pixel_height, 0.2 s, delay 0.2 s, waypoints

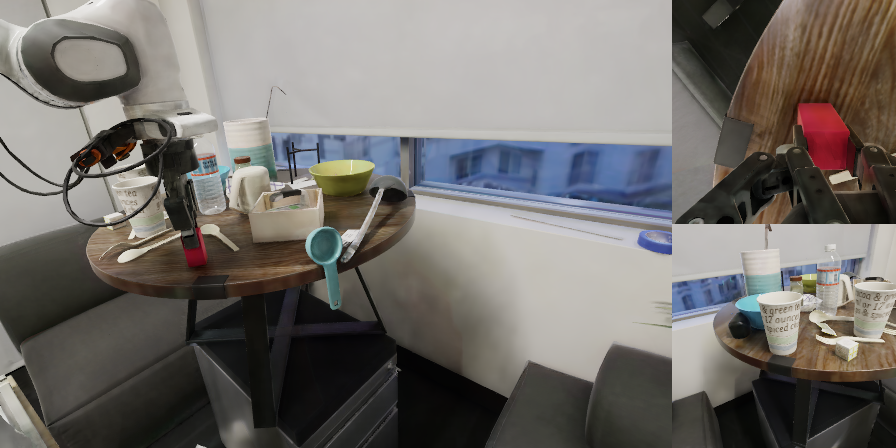R -263 223 524, 0 100 0, -27 0 96, 30. Camera 271, -3 38 92, 100 7 0

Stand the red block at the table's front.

R192238049500500500470
